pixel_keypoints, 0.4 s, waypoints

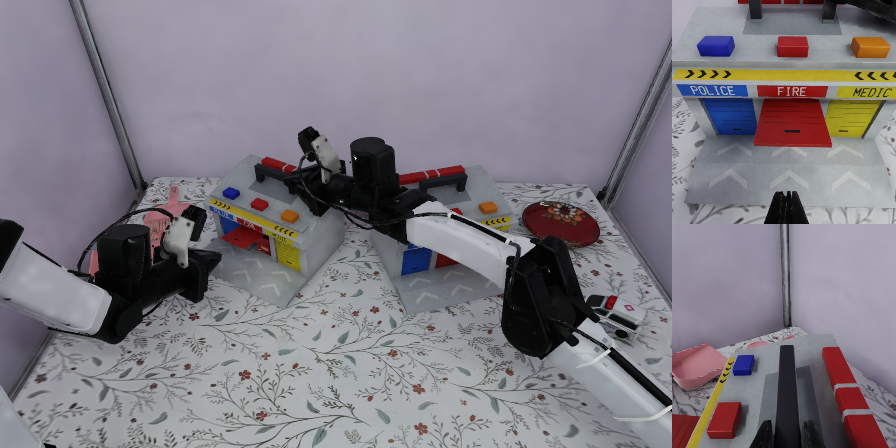R -81 -84 857, -84 -23 49, 53 -55 65, 14. L -216 62 803, 47 -24 85, 86 32 -39, 0. Camera 657, -1 -77 -64

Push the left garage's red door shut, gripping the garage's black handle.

R511452500454438505461431495 L347540523402515519394510519
